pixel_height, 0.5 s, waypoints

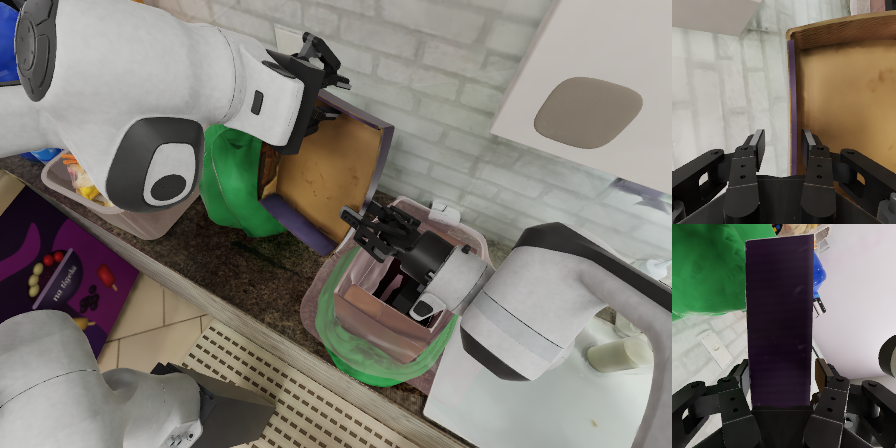R 40 430 294, -76 -3 65, -55 -49 -67, 55. L -1 296 400, 61 54 58, -36 84 -41, 34. Camera 793, 0 85 53, 100 -1 0

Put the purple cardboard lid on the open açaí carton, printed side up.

R359210364500500500460 L314087533500500500503
